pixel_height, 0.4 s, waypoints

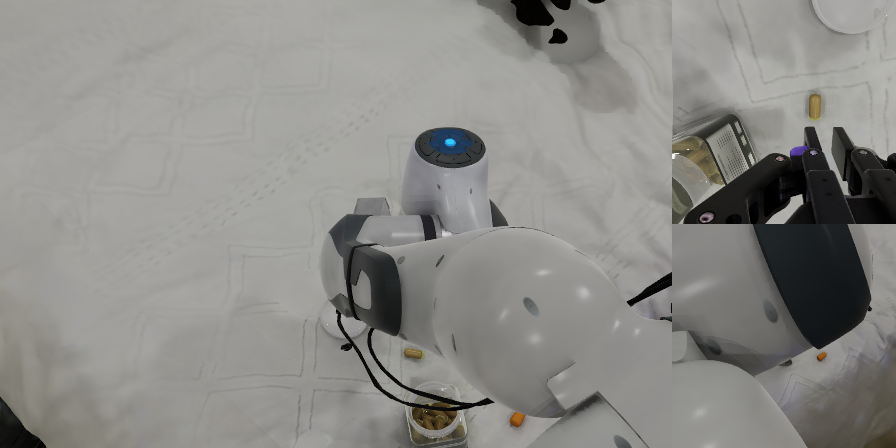R 110 921 547, 0 100 0, 24 0 97, 15. Camera 1011, 0 79 61, 100 0 0

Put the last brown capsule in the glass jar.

R421326089500500499501
